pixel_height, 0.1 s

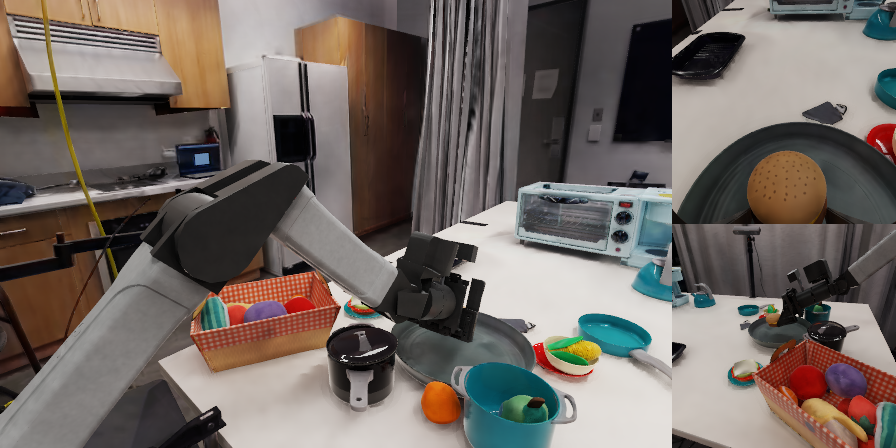R 194 356 571, 56 42 71, 78 2 -62, 60. Camera 423, -1 26 96, 100 4 0

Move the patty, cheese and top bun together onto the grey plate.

R455328065502500496492
